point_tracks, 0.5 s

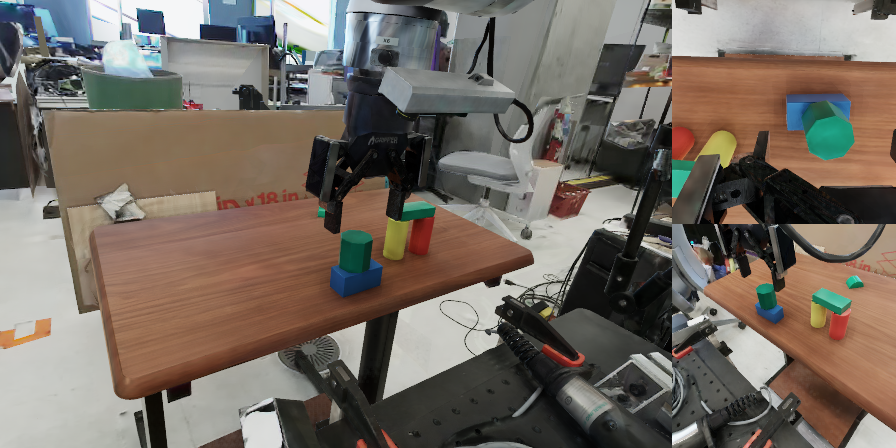R 33 1 471, -9 91 40, -82 16 -55, 84. Camera 273, 9 -91 -40
0: (377.9, 121.0, 0.423)
1: (396.4, 218.3, 0.500)
2: (327.2, 232.7, 0.442)

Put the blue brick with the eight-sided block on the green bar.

0: (371.4, 161.7, 0.442)
1: (390.4, 249.3, 0.519)
2: (323.4, 267.2, 0.462)
